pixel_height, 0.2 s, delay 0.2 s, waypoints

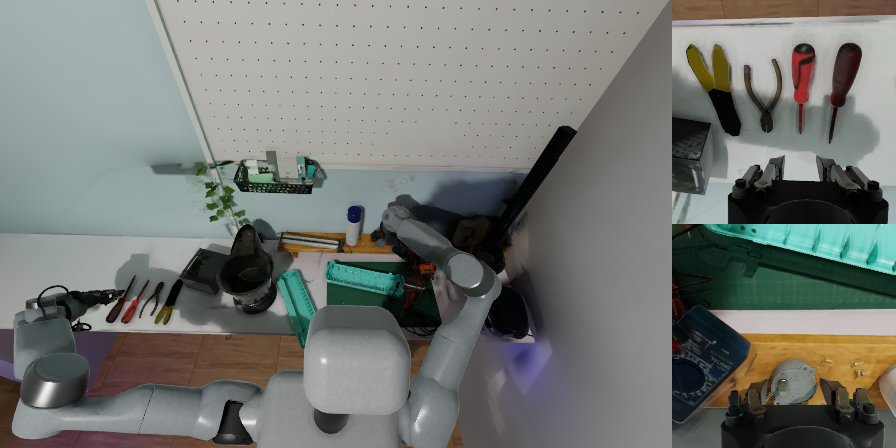R 219 1032 803, -1 92 39, -100 0 -2, 61. L -783 981 518, 1 74 67, -100 0 2, 37. Camera 1118, 1 75 66, 100 -2 0

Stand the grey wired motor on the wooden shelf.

R382239123500500500502 L118291137500500500501
